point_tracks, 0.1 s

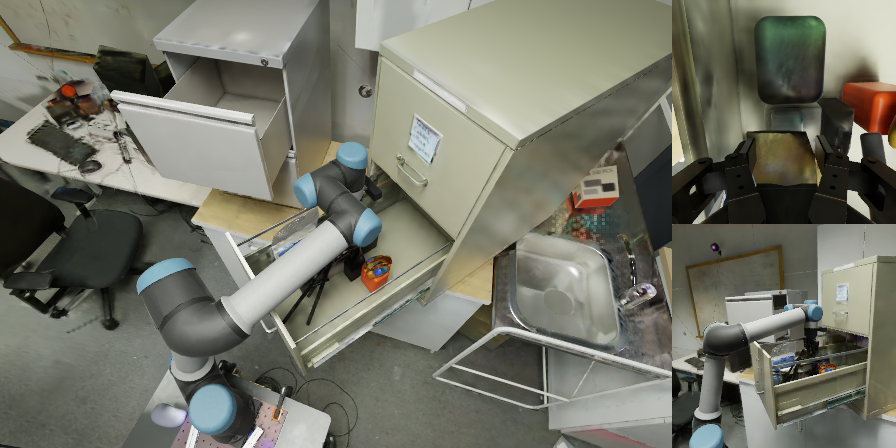R 34 11 1023, -2 61 79, 55 67 -51, 50. Camera 1150, 0 -57 -82
0: (349.0, 201.4, 0.928)
1: (340.6, 220.0, 1.040)
2: (353.6, 235.5, 1.005)

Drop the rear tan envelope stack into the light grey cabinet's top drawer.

0: (347.4, 195.3, 0.901)
1: (343.7, 218.9, 1.004)
2: (349.3, 225.7, 0.989)
